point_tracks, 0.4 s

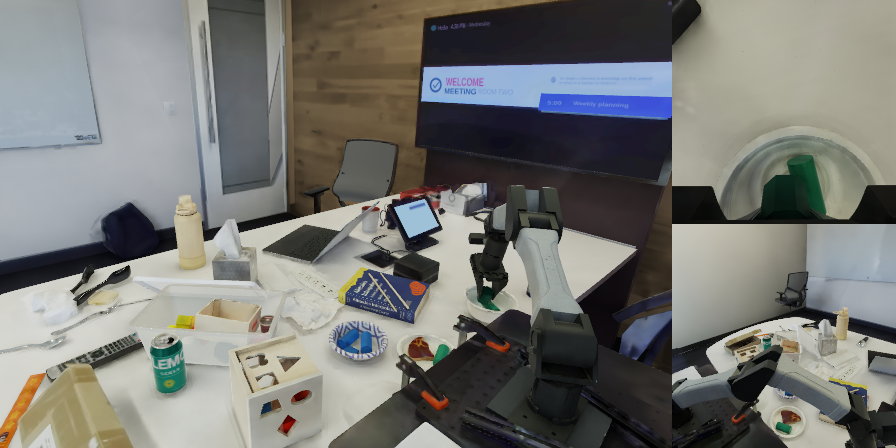R 442 211 1144, 1 77 64, 100 4 -6, 35. Camera 642, 3 -94 -34
0: (496.4, 267.2, 1.067)
1: (476.4, 295.2, 1.145)
2: (495.5, 296.1, 1.142)

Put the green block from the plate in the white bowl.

0: (493.8, 273.9, 1.074)
1: (472.0, 301.7, 1.151)
2: (494.8, 303.0, 1.147)
